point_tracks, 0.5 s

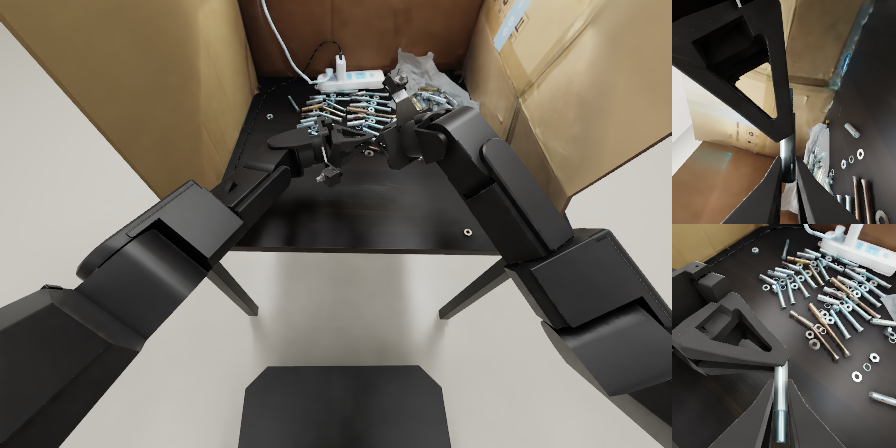R 86 -153 558, -44 -19 88, 81 -51 29, 10. L 62 -165 584, 98 -21 4, 11 67 73, 10. Base. Camera 555, 0 -50 -87
0: (427.3, 137.5, 0.453)
1: (375.8, 145.4, 0.554)
2: (387.9, 138.5, 0.563)
10: (307.3, 151.8, 0.579)
11: (367.8, 146.0, 0.595)
12: (367.2, 132.7, 0.573)
base: (0.000, 0.000, 0.000)

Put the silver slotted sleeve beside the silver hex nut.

0: (428.1, 137.9, 0.452)
1: (378.4, 144.6, 0.555)
2: (386.5, 139.9, 0.561)
10: (303.3, 149.2, 0.584)
11: (363.5, 147.0, 0.605)
12: (362.6, 127.1, 0.572)
